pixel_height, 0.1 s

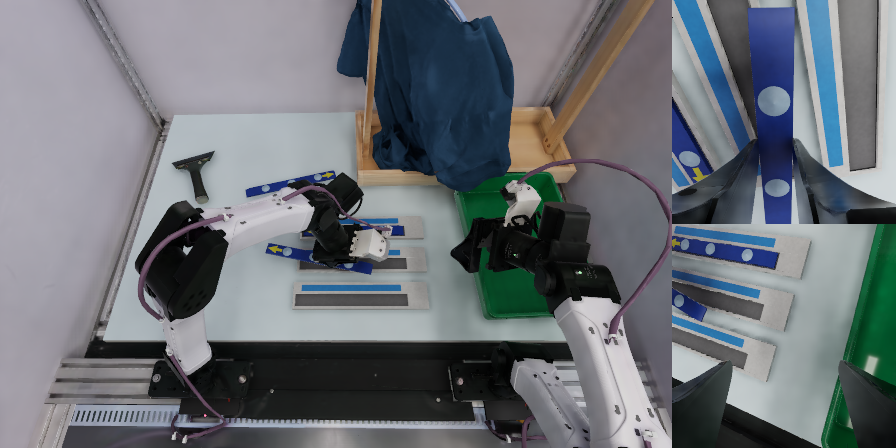R 262 687 351, -40 60 70, 92 29 27, 88. L -17 795 380, 35 93 -6, -20 1 -98, 25. Camera 858, -2 86 51, 100 2 0

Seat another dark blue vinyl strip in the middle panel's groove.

R475248171500500500501 L356253068502487496475
